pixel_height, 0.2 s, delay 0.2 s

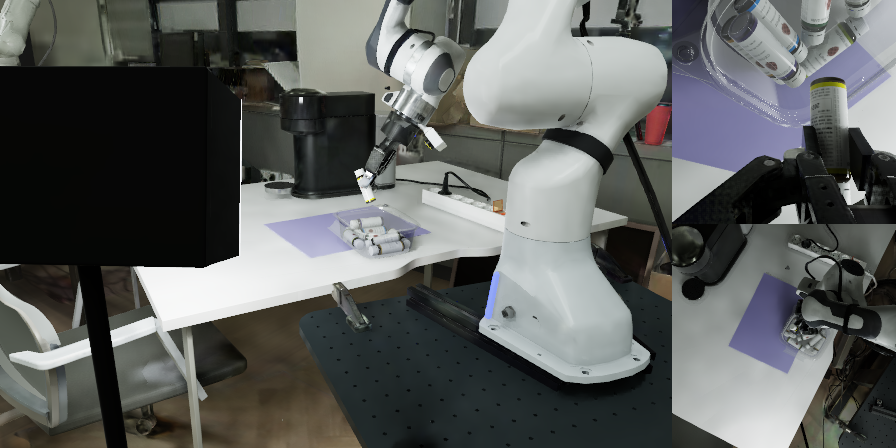R 68 306 1194, -52 85 -6, -29 -24 -93, 23. Camera 444, 0 32 95, 100 0 0

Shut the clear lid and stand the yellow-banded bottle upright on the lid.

R377185139525463539477
